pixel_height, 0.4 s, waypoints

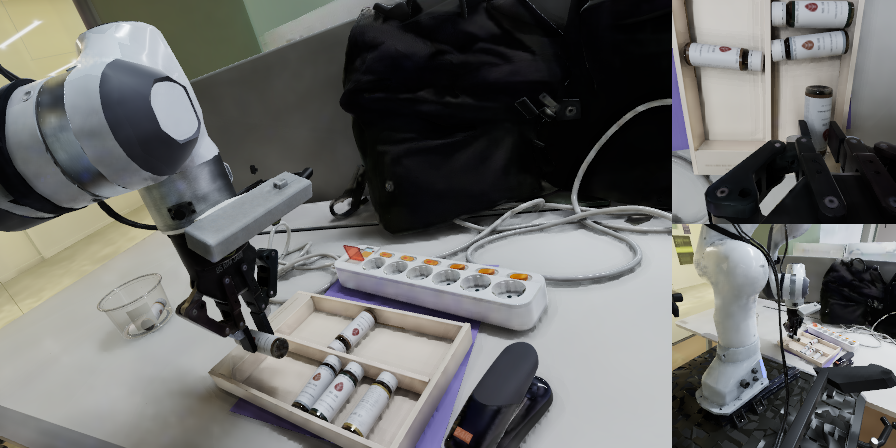R -186 272 409, 0 100 -1, -62 0 -79, 23. Camera 351, -11 37 92, 95 30 0

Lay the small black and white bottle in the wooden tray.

R259336076500500499477
